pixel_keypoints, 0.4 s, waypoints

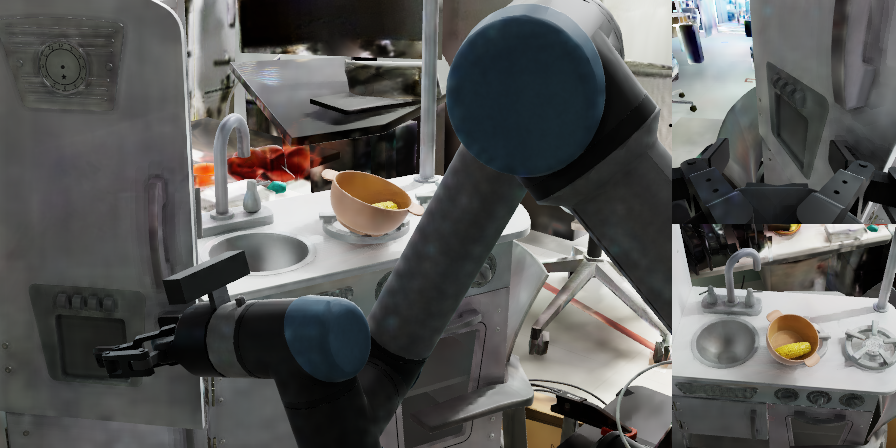R -217 126 1122, -75 8 65, 61 -28 74, 85. Camera 835, 0 -93 -36

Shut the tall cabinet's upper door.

R406630555292673535352616543
